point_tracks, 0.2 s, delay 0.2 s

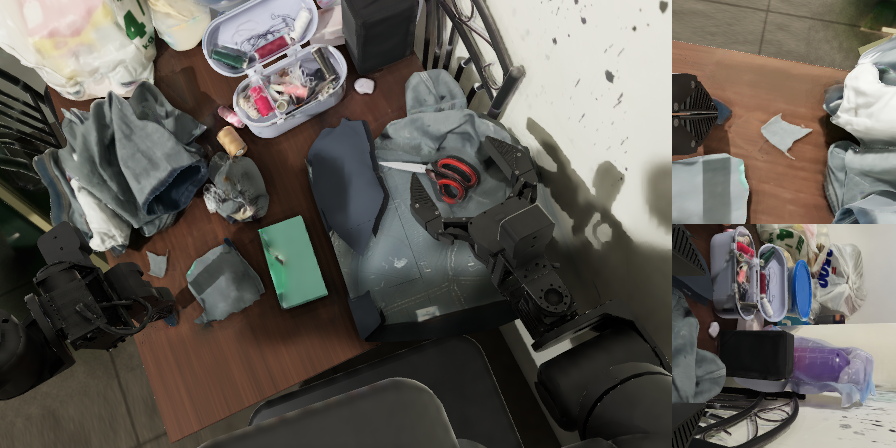R 151 -101 747, -41 -77 49, 89 -45 4, 108. L -272 132 841, 9 25 96, 81 -58 8, 1. Camera 854, -8 -25 -97
0: (491.4, 217.5, 0.688)
1: (403.5, 171.9, 0.744)
2: (484.6, 131.2, 0.749)
10: (127.3, 299.2, 0.725)
11: (168.3, 303.9, 0.842)
12: (157.0, 312.0, 0.840)

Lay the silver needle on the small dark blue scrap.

10: (131.1, 301.4, 0.737)
11: (170.6, 306.4, 0.853)
12: (160.0, 313.9, 0.851)
